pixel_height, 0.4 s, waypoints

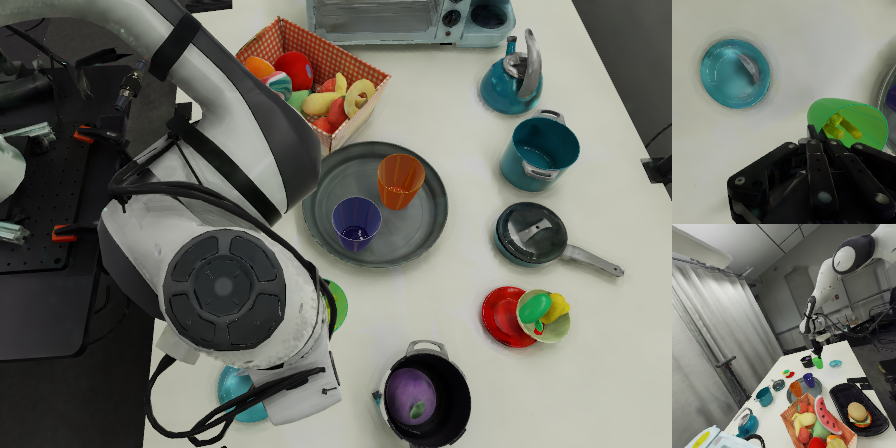R -42 576 135, 6 99 16, 42 -17 89, 4. Camera 692, 0 89 45, 100 0 0

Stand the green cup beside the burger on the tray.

R241232124499503501497
